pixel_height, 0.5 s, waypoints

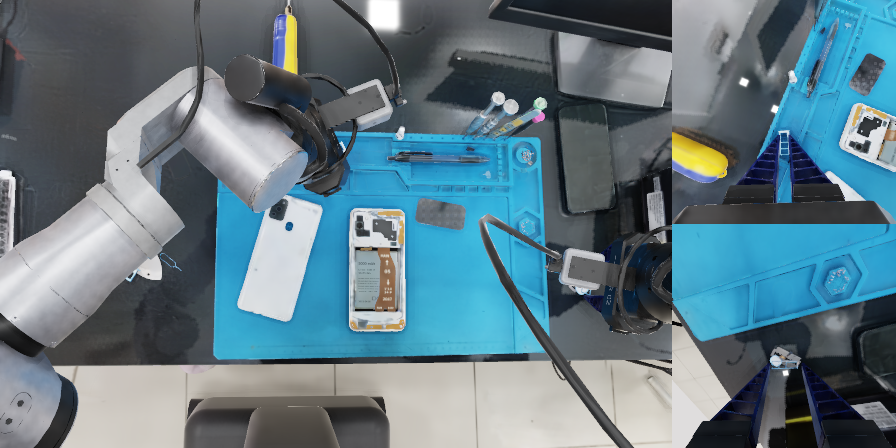R 434 683 -5, -3 100 0, 21 0 98, 46. L 76 678 171, 46 86 21, 41 0 -91, 15. Camera 693, 11 99 10, 99 -11 0

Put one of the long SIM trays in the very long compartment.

R591281009500500500499 L336149015499499501515
